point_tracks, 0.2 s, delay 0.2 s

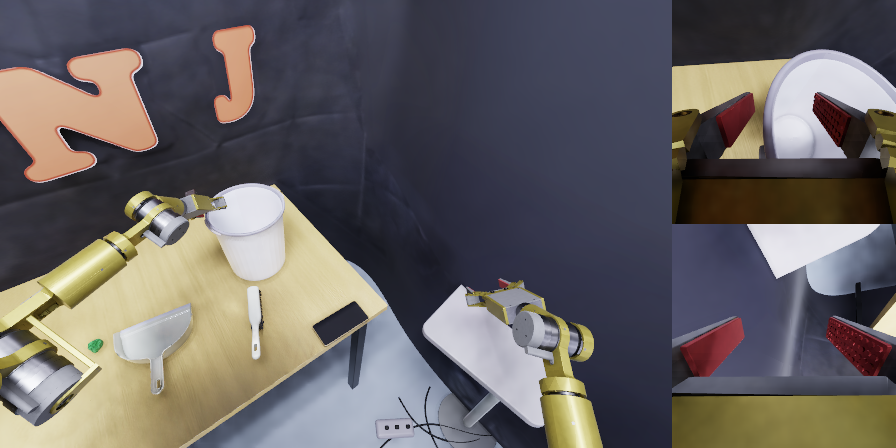R 417 176 902, 1 -8 100, -97 24 3, 83. L -384 -44 991, 2 -2 100, 94 -35 -3, 65. Base. Camera 921, 0 -71 -70
0: (506.1, 300.1, 0.782)
1: (501.8, 282.1, 0.901)
2: (465.9, 290.9, 0.903)
10: (194.0, 208.8, 0.871)
11: (224.8, 205.0, 0.990)
12: (199.4, 214.5, 0.992)
base: (0.000, 0.000, 0.000)

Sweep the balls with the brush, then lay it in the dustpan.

10: (191.8, 203.3, 0.858)
11: (223.6, 200.0, 0.976)
12: (197.3, 209.9, 0.979)
base: (0.000, 0.000, 0.001)
